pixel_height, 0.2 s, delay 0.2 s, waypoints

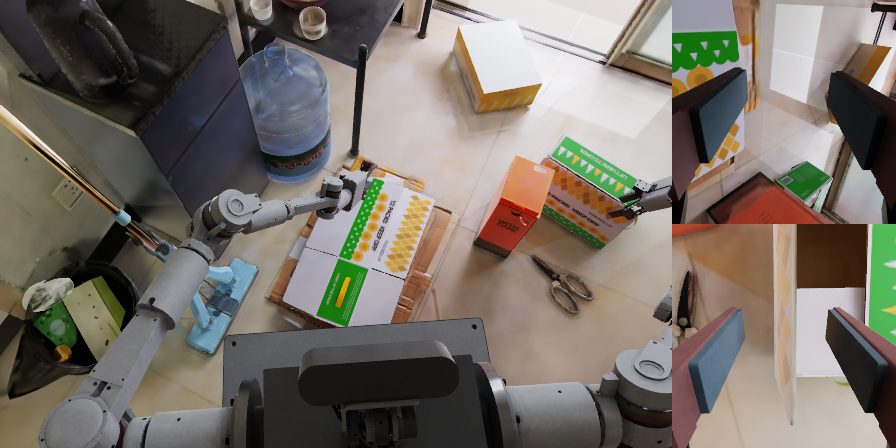R 755 1282 629, -26 94 22, 65 0 76, 50. L 82 1296 742, 38 63 68, 21 -77 60, 49. Camera 1503, -1 91 41, 100 1 0

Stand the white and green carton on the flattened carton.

R609212193499500500460 L370175206499500499501
